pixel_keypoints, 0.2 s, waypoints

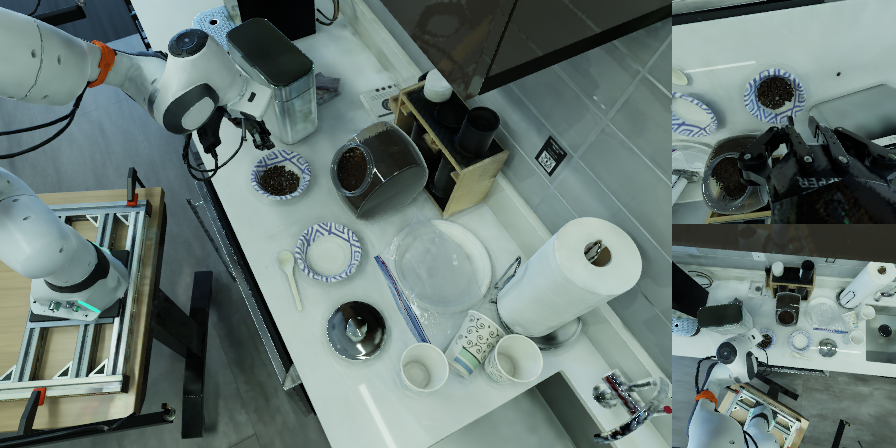R -164 -201 1075, 25 31 92, -33 -86 38, 29. Camera 988, 0 -46 -89

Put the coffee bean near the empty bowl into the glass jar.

R403330530424383526420363525
